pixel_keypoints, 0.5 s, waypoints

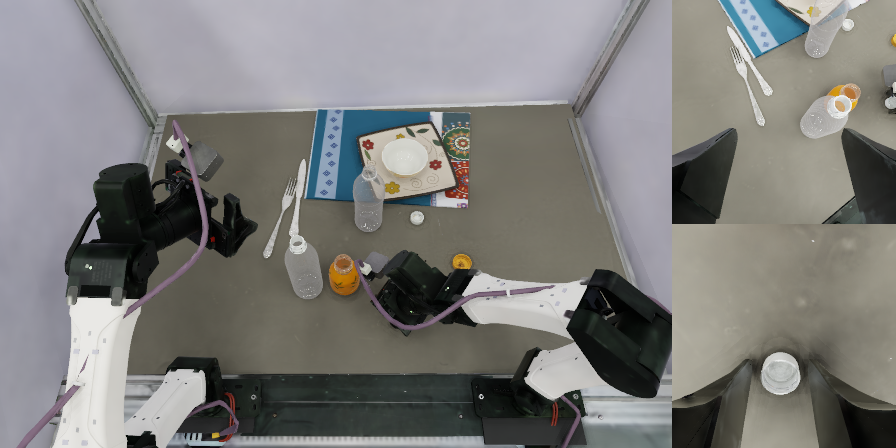R 133 186 974, -36 19 91, 59 -71 38, 46. L -172 -21 763, 56 -39 73, 80 46 -37, 87. Camera 959, -5 -50 -86

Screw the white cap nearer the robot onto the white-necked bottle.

R593630503554647503569613501
